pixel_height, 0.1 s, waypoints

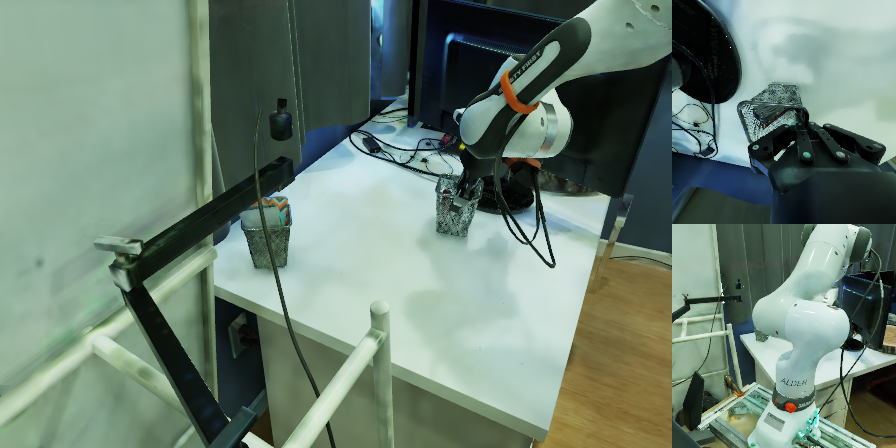R 251 583 909, -22 96 19, -31 11 -94, 4. Camera 671, 0 57 82, 100 1 0

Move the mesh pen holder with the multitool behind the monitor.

R453205084503500500496
